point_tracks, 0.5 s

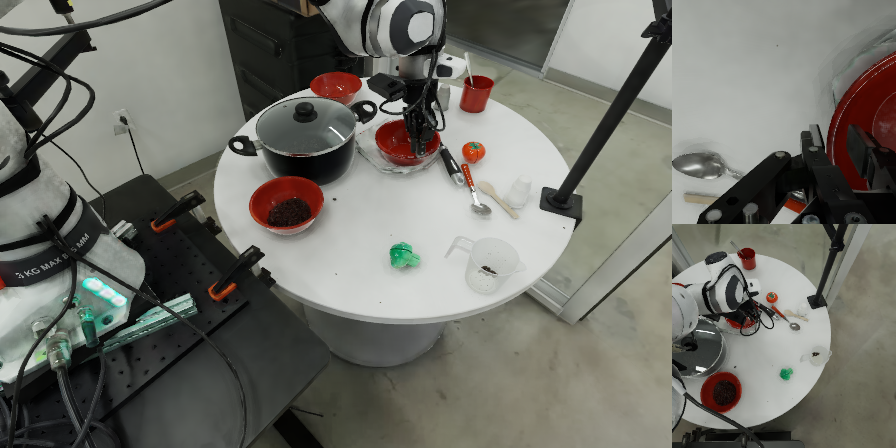R 194 -175 825, 10 82 57, -25 -53 81, 25. Camera 594, -4 -65 -75
0: (420.0, 97.8, 0.757)
1: (422.5, 153.3, 0.806)
2: (414.0, 146.4, 0.843)

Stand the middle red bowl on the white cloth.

0: (422.8, 101.9, 0.763)
1: (425.2, 156.5, 0.813)
2: (416.5, 149.4, 0.850)
